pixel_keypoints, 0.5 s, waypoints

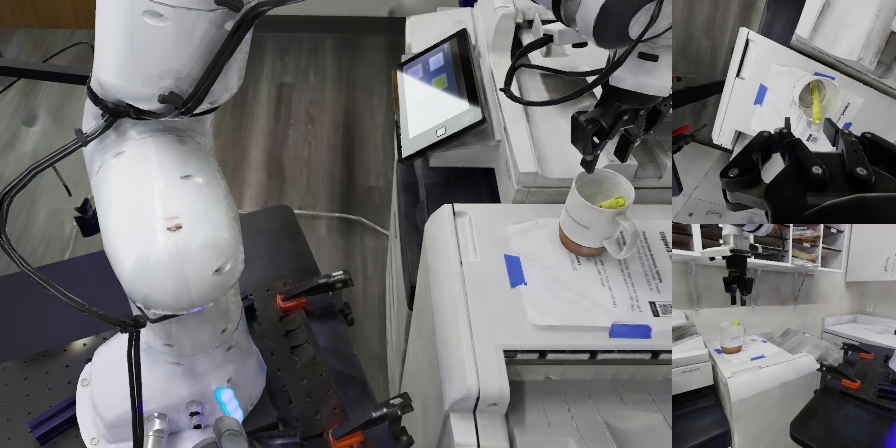R 361 -88 941, 0 66 76, 93 -28 24, 50. Camera 839, 0 -67 -74

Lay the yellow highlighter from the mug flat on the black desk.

R815318535764425535808418524
